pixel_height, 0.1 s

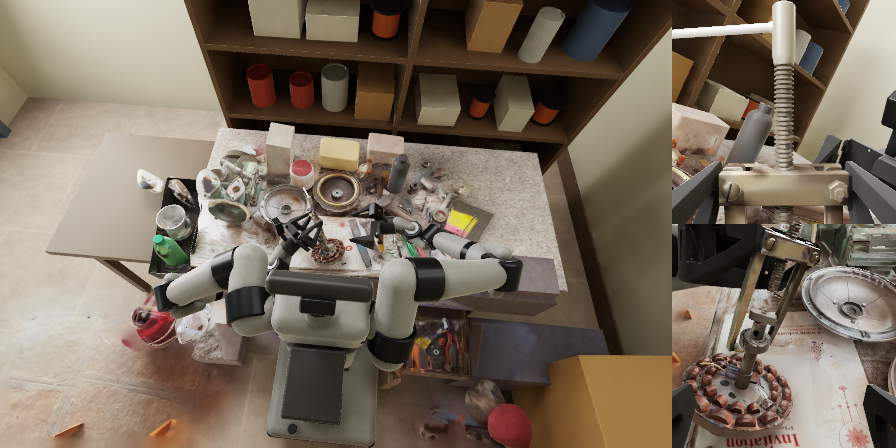R 74 1030 549, -95 31 9, 10 0 100, 89. L -52 1004 563, 68 -37 63, 48 -43 -77, 64. Camera 1178, 1 88 48, 100 -2 0

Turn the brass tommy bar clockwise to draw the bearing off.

R354227148500500500501 L314219175499500501459
